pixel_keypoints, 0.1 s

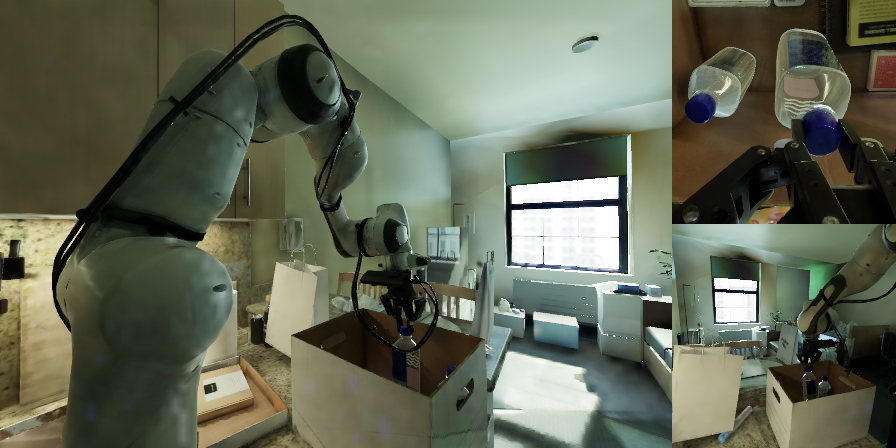R 194 291 755, 12 99 1, -70 8 71, 30. Camera 541, -1 -100 1

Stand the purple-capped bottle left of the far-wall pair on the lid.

R544556509552622500546620473
